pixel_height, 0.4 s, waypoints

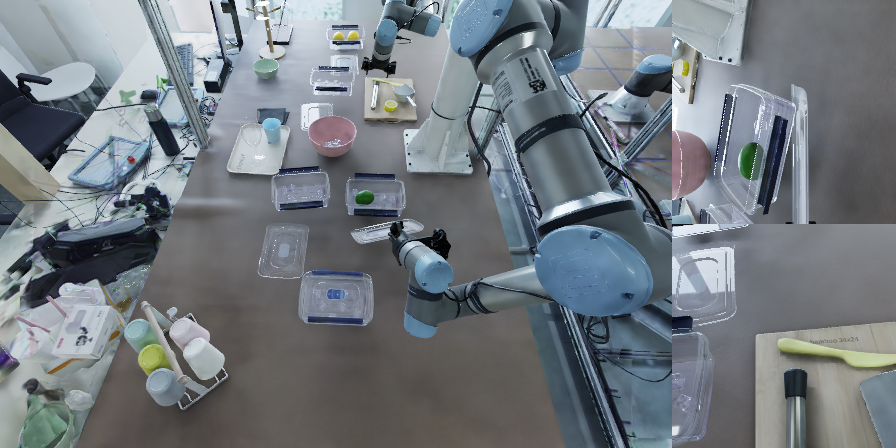R 184 874 1470, 0 86 51, 99 8 -14, 88. L 166 855 574, -14 64 75, 18 76 -62, 11. Camera 1015, 0 81 59, 100 0 0

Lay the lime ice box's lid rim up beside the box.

R377075141 L391251089499504505489
